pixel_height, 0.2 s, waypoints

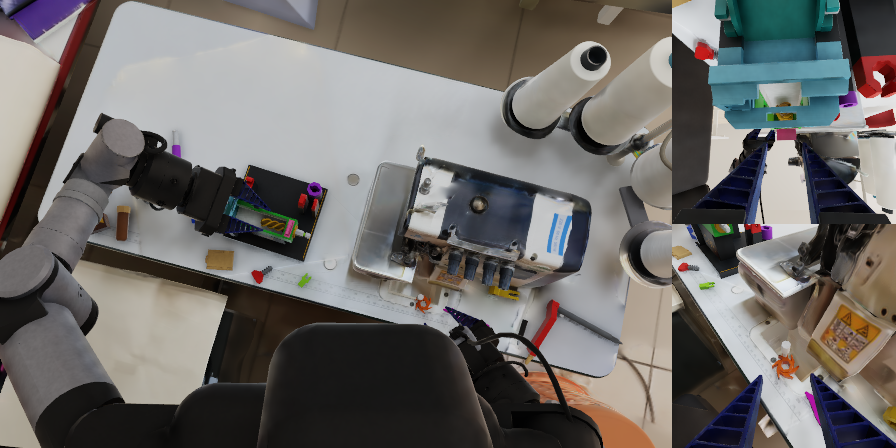R 191 1097 22, -47 56 68, 79 -6 60, 49. L -136 1033 200, 76 60 -23, 32 -5 94, 37. Camera 1159, 0 98 18, 100 0 0

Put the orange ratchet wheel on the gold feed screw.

R438319051506500505501 L255215131506503506501
